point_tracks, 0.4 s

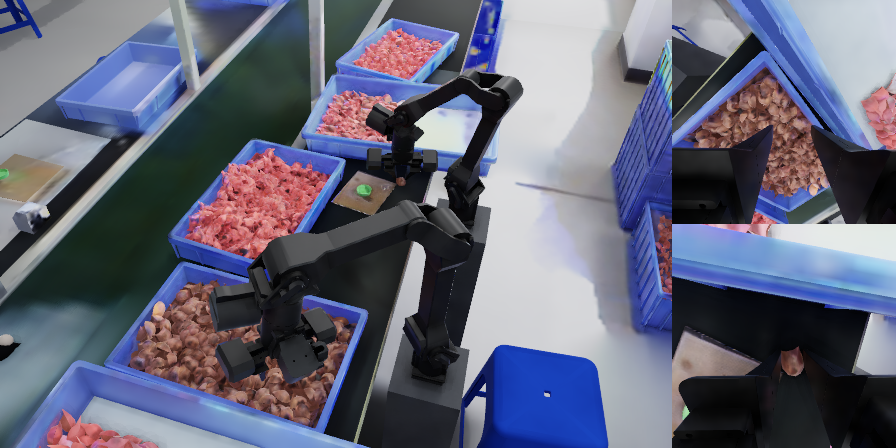R 177 -132 1538, 4 53 85, 100 4 -7, 20. L -101 238 915, -14 76 64, -84 25 -48, 43. Camera 968, -1 -73 -68
0: (403.1, 148.1, 1.437)
1: (392.9, 175.9, 1.540)
2: (407.5, 176.4, 1.537)
10: (280.4, 321.9, 0.838)
11: (257.1, 376.2, 0.900)
12: (291.4, 361.8, 0.930)

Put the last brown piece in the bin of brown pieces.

0: (403.3, 141.6, 1.422)
1: (396.6, 170.1, 1.525)
2: (403.9, 170.3, 1.523)
10: (280.6, 321.8, 0.838)
11: (257.3, 376.1, 0.899)
12: (291.4, 361.8, 0.930)
